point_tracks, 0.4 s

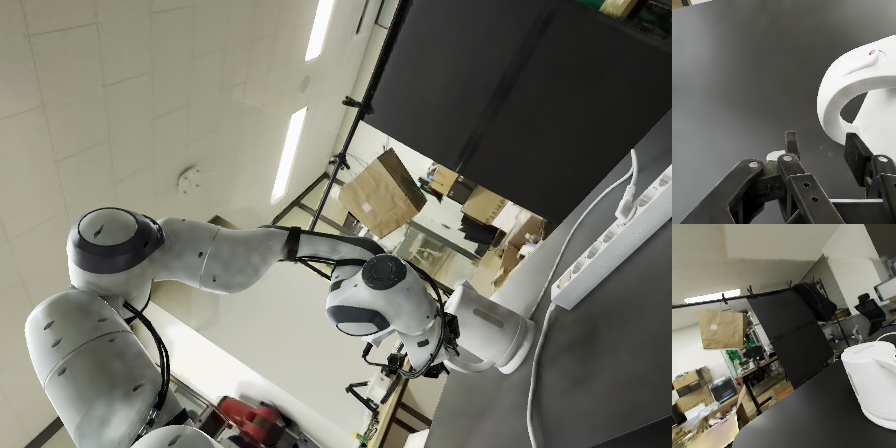R 236 287 855, 47 62 63, 55 -76 34, 41. Camera 337, -85 -49 17
0: (429.8, 334.9, 0.780)
1: (441.6, 373.3, 0.845)
2: (454.9, 348.1, 0.866)

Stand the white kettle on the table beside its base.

0: (428.4, 329.5, 0.793)
1: (440.1, 365.8, 0.861)
2: (452.1, 340.9, 0.882)
